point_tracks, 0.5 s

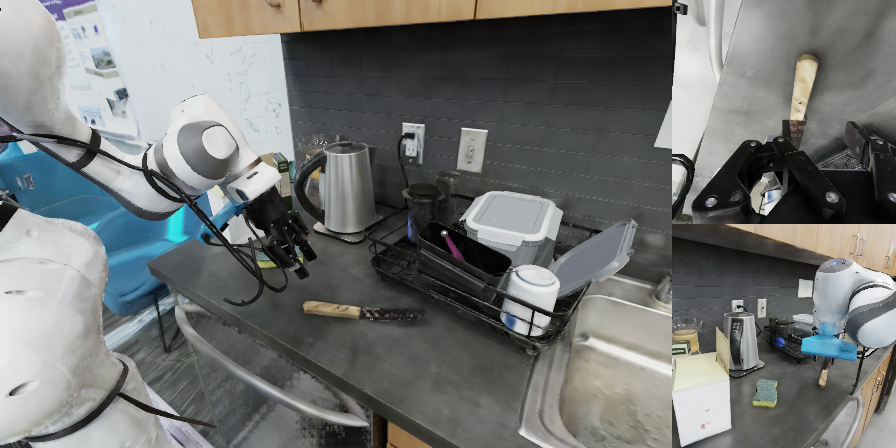R -56 79 685, 51 80 32, 19 -47 86, 57. Camera 501, -6 -88 -47
0: (271.1, 215.0, 0.647)
1: (301.3, 277.1, 0.652)
2: (311.8, 254.3, 0.718)

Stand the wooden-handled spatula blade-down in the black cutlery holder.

0: (270.8, 221.4, 0.649)
1: (302.6, 282.8, 0.650)
2: (314.1, 259.3, 0.717)
